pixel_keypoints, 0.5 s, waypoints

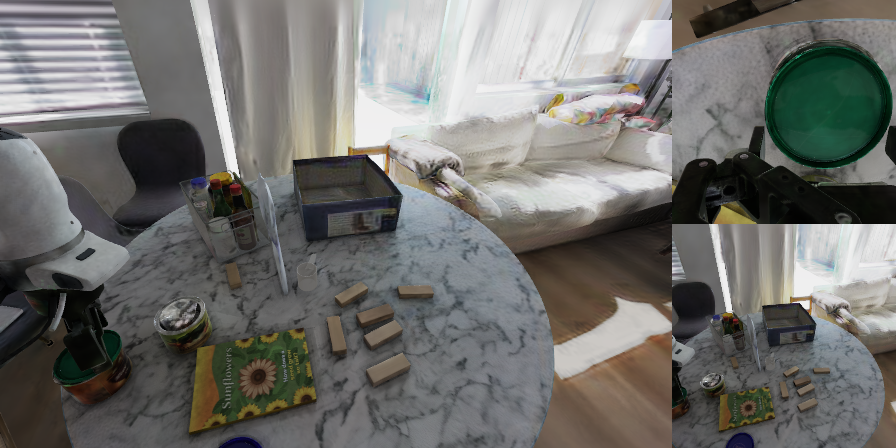R -373 198 468, -6 84 53, -60 -46 66, 88. Camera 504, 1 -82 -57

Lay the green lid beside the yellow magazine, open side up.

R240603504273723504268649502
